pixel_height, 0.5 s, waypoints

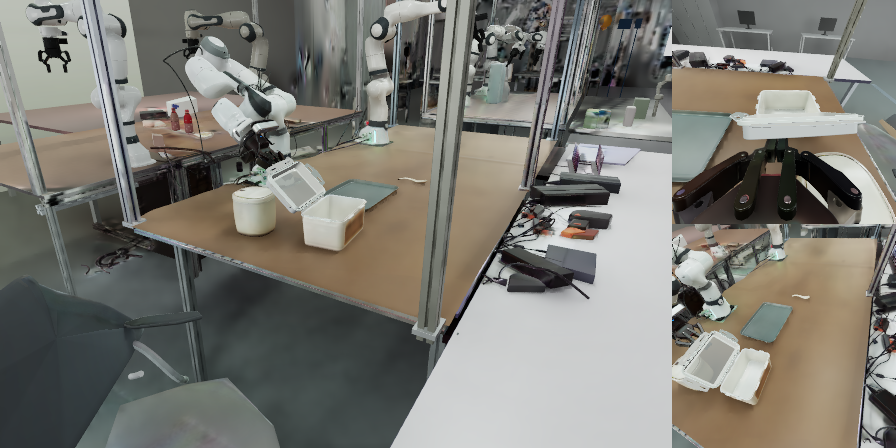R -171 425 1442, 69 60 -40, -46 -6 -88, 0. Camera 601, 0 39 92, 100 0 0

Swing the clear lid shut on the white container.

R296161230502500504501
